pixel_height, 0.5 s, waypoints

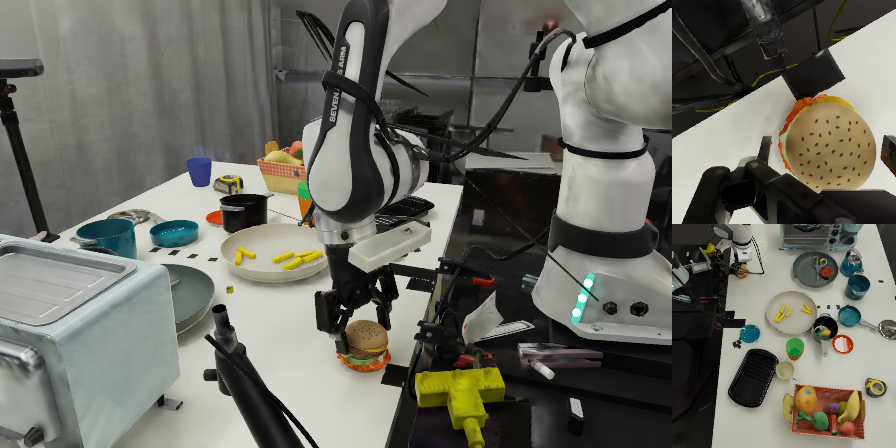R 47 470 666, 17 97 -17, -73 1 -68, 88. Camera 503, 0 38 93, 100 0 0

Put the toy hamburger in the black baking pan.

R365342033500500500447
